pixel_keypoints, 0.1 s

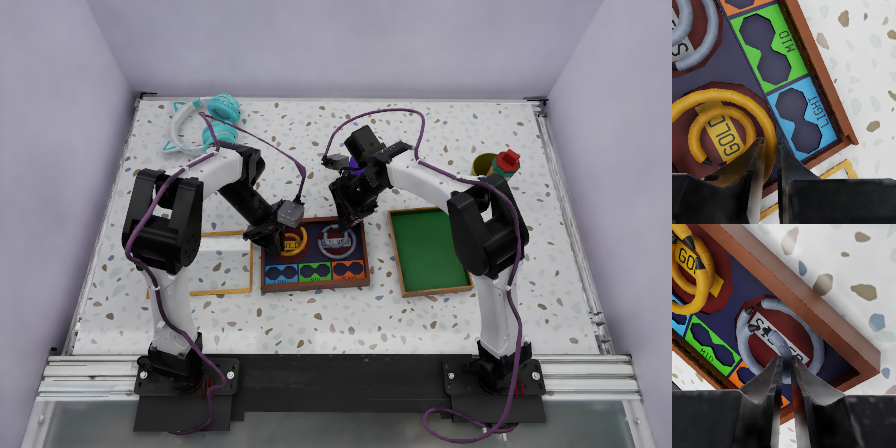R 17 4 1043, -52 41 75, 68 -33 66, 9. L -123 56 1008, 61 69 39, -36 68 -64, 9. Camera 964, 1 -48 -88

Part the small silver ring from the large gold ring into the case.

R538467500504505503511500497 L407485508444546504448537499
